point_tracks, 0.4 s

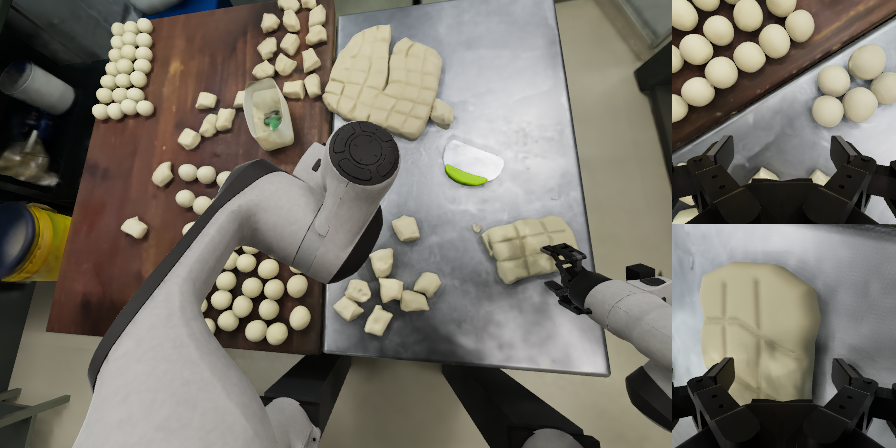R 504 101 643, 4 -26 97, 29 93 23, 85. L 13 -37 584, -4 10 99, 55 -83 11, 85. Camera 763, -17 -21 -96
0: (592.1, 291.7, 0.527)
1: (545.6, 246.5, 0.630)
2: (550.3, 285.9, 0.655)
10: (346.9, 195.7, 0.465)
11: (355.3, 187.3, 0.590)
12: (328.9, 227.1, 0.579)

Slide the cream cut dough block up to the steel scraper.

0: (589.4, 291.8, 0.535)
1: (544.2, 247.0, 0.638)
2: (548.5, 285.9, 0.663)
10: (315.5, 230.2, 0.430)
11: (332.9, 213.2, 0.554)
12: (306.0, 257.3, 0.544)
